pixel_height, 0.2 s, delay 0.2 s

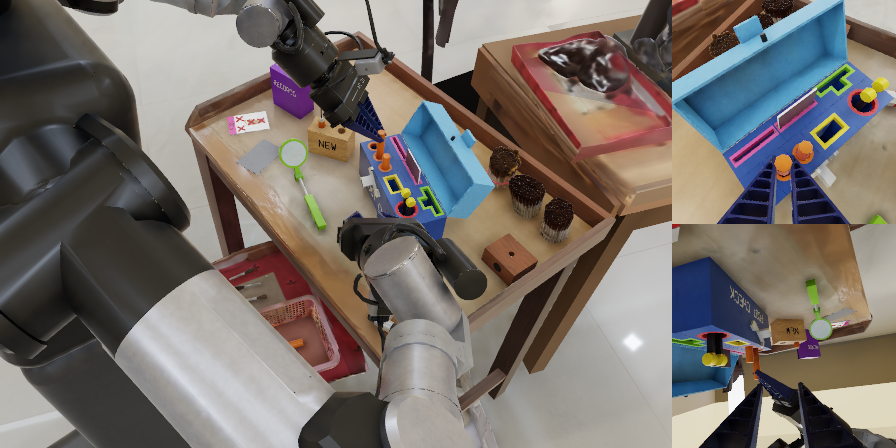R 46 696 562, -13 59 79, -99 -10 -9, 32. L 75 716 760, 70 67 -26, -34 0 -94, 14. Camera 853, 0 79 62, 100 0 0

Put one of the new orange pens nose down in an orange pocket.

R369217157500500500501 L379141124500500500486
